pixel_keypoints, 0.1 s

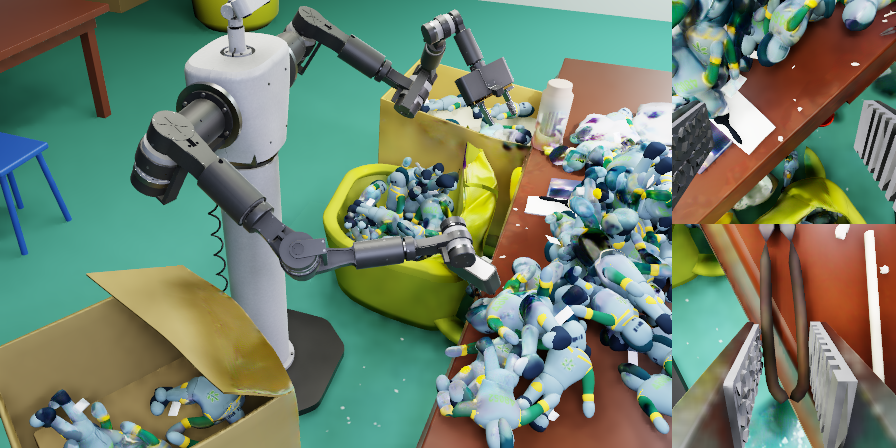R 359 161 1731, 36 54 76, 65 44 -62, 21. L 447 -293 1866, 45 89 5, -87 45 -23, 66. Camera 1767, 0 -83 -56

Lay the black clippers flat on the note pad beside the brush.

R632559499638589498647598501
